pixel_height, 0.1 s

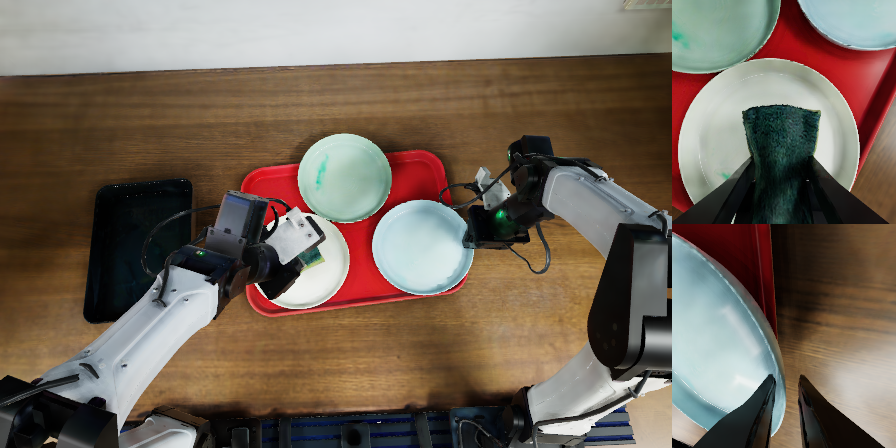R 244 754 258, -27 96 -3, 96 27 8, 17. L -75 709 211, 42 86 30, 60 -2 -80, 33. Camera 790, -1 93 36, 100 1 0

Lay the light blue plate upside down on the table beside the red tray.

R471242036500500500492 L295260081500500500489
